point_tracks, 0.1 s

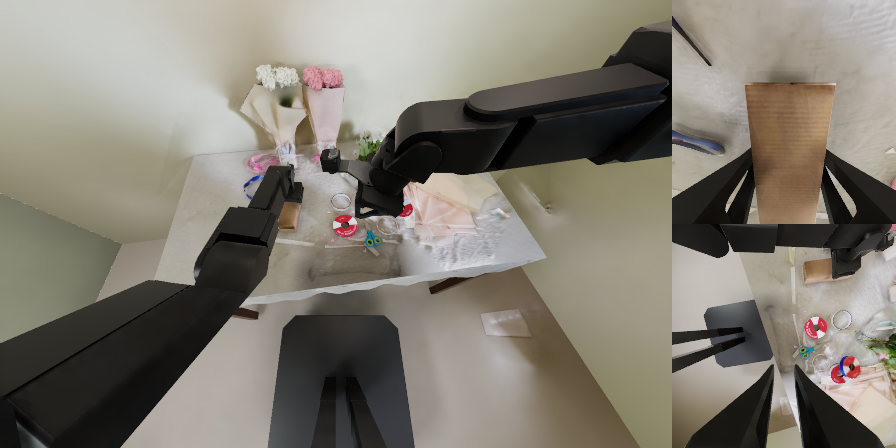R 50 -29 371, -30 43 85, 18 -85 49, 23. L -172 -87 737, -1 37 93, 100 4 -1, 57. Base. Camera 630, 0 -50 -86
0: (396.3, 167.7, 0.269)
1: (360.1, 218.3, 0.361)
2: (362.5, 200.7, 0.382)
10: (284.4, 184.4, 0.626)
11: (301.9, 202.3, 0.736)
12: (282.2, 201.5, 0.737)
base: (0.000, 0.000, 0.000)

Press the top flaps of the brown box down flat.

0: (396.2, 167.7, 0.269)
1: (360.0, 218.7, 0.360)
2: (362.5, 200.5, 0.382)
10: (284.9, 184.5, 0.626)
11: (302.2, 202.3, 0.737)
12: (283.3, 201.6, 0.738)
